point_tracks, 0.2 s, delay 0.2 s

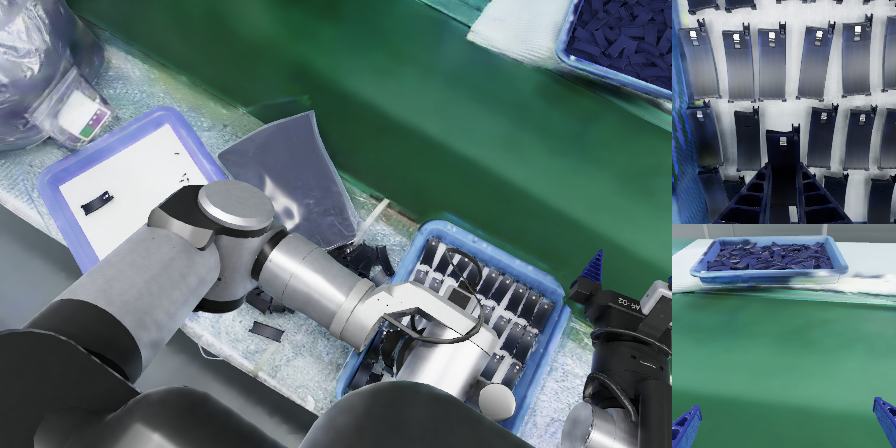R 440 65 811, 37 -74 56, 92 36 -14, 103. L 121 209 819, 8 19 98, 86 49 -17, 17. Camera 898, 0 -34 -94
0: (630.1, 338.3, 0.744)
1: (594.3, 252.8, 0.819)
2: (678.4, 283.7, 0.802)
10: (423.9, 369.9, 0.702)
11: (429.1, 371.4, 0.816)
12: (406.9, 358.0, 0.823)

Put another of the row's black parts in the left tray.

10: (393.3, 353.7, 0.699)
11: (401.7, 356.8, 0.813)
12: (383.8, 345.6, 0.819)
